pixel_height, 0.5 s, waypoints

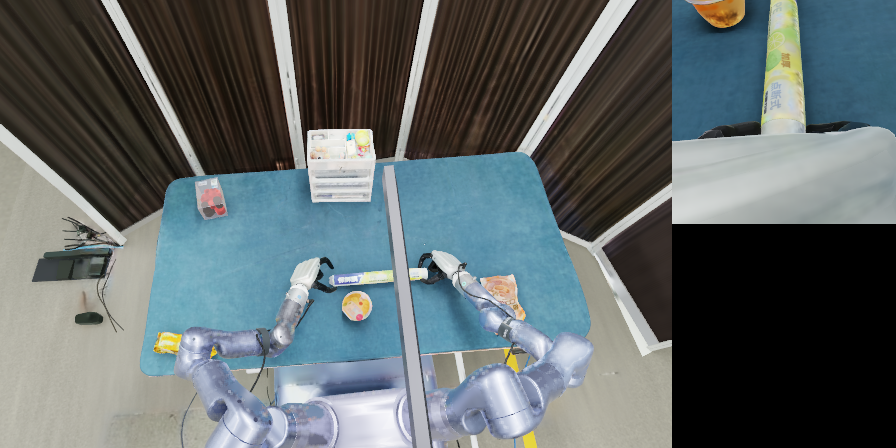R 258 1229 440, -76 63 -13, -7 11 99, 36, tips -3 93 116, -15 124 138, -22 84 85, -38 77 76, -54 79 68. L -28 1190 412, 78 62 4, -11 8 99, 65, tips -5 82 128, 7 134 143, 19 82 84, 32 76 70, 49 80 63. Camera 1256, -1 89 45, 100 1 0

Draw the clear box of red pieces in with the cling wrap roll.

R421274024500499500464t500500500i500500500 L334278056500500499501
